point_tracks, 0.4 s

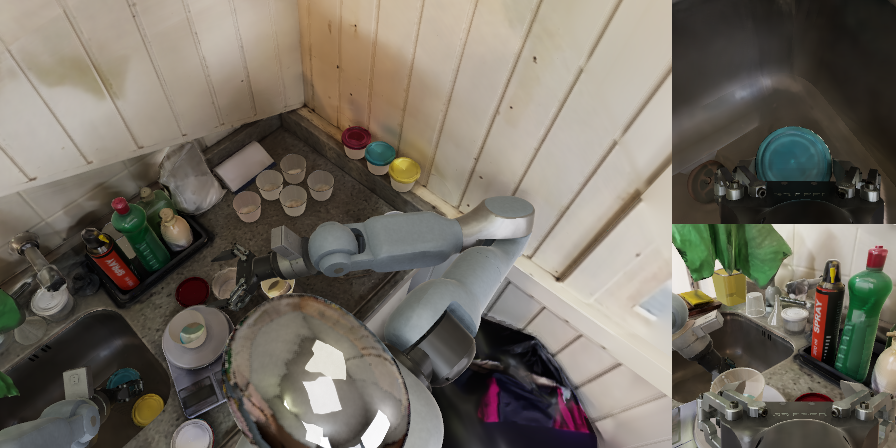R -270 126 941, -90 27 33, -5 -83 55, 103. L -519 395 1092, -11 10 99, 97 -19 13, 81. Camera 1200, 0 -55 -83
0: (256.6, 270.1, 0.902)
1: (205.4, 310.9, 0.907)
2: (211.6, 258.4, 0.975)
10: (105.3, 398.7, 0.973)
11: (145.9, 379.8, 1.098)
12: (103.6, 389.6, 1.085)

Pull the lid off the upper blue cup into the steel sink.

0: (269.2, 244.5, 0.907)
1: (227.7, 290.3, 0.923)
2: (224.9, 246.7, 0.981)
10: (109.6, 395.4, 1.017)
11: (139.7, 379.2, 1.139)
12: (115.5, 385.0, 1.131)
